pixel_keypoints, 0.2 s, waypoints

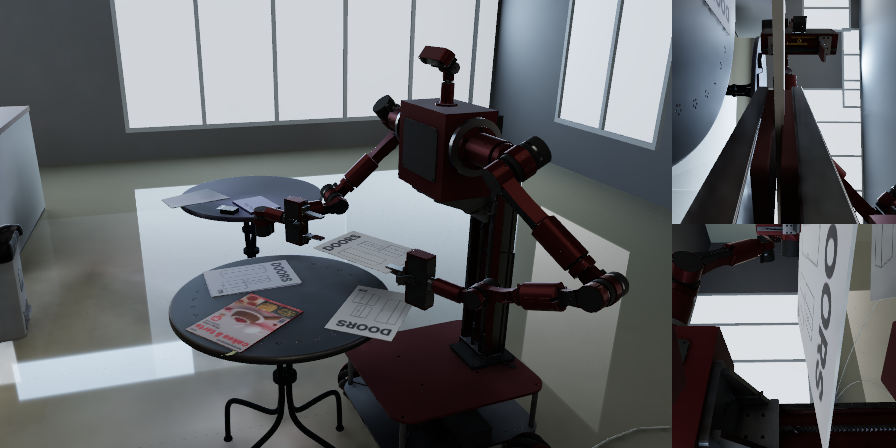R -55 12 2014, 77 21 -61, 1 94 34, 70. L 165 132 1779, -70 -24 67, -1 -94 -35, 2. Camera 873, 0 -94 -34

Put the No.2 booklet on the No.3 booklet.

R462505498488501500487530497 L587584500555563501555569499
